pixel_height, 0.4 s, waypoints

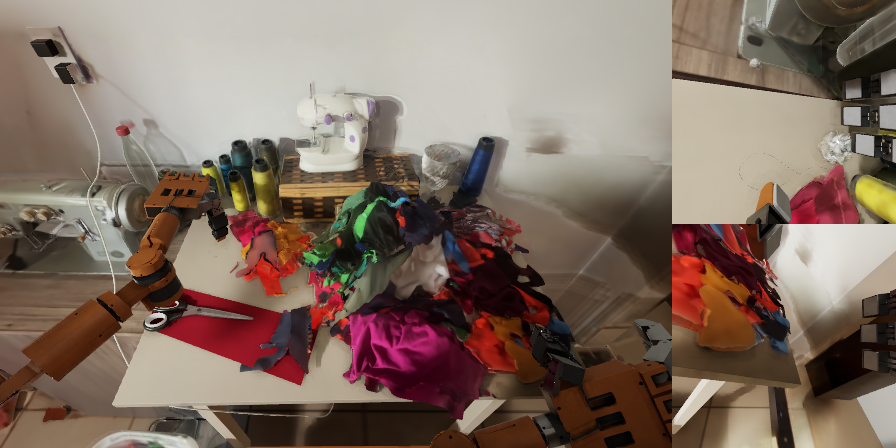R 428 578 268, -1 64 77, -87 -38 30, 114, tips -129 -30 147, -227 -163 111, -203 -195 108, -175 -220 96. L -354 635 630, 4 97 -23, -79 17 59, 94, tips -130 46 139, -191 156 112, -162 183 121, -133 206 110. Base. Camera 679, 0 70 71, 100 1 0

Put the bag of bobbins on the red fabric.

R568344101500500500500t500500500i500500500m501500501r500500500 L206238034509503500494t500502499i506495499m505495502r504496502 B500500500
